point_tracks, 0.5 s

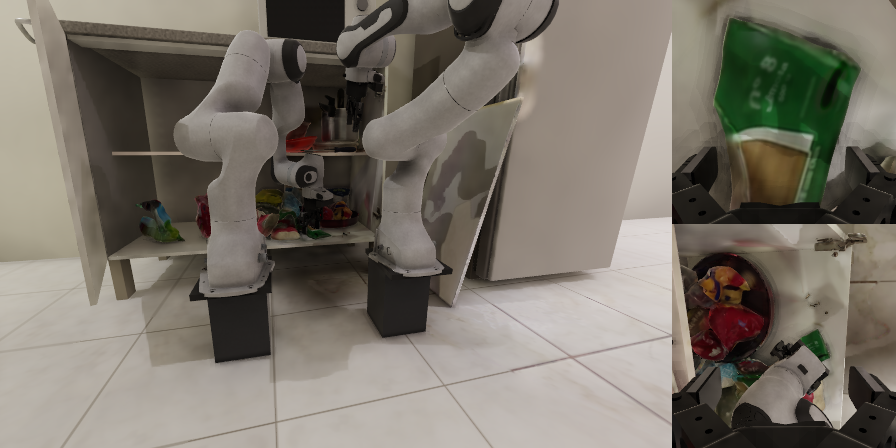R 61 -367 1036, -9 81 58, 20 59 -78, 85. L -110 28 1229, -6 94 33, -53 25 -81, 85. Camera 353, 0 -97 -25
0: (356.3, 91.6, 0.966)
1: (348.9, 122.2, 1.077)
2: (355.7, 130.8, 0.995)
10: (312.2, 204.4, 1.189)
11: (303.9, 233.7, 1.186)
12: (318.1, 227.3, 1.271)

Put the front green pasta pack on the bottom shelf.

10: (312.5, 204.8, 1.190)
11: (304.4, 234.1, 1.189)
12: (318.6, 227.5, 1.273)
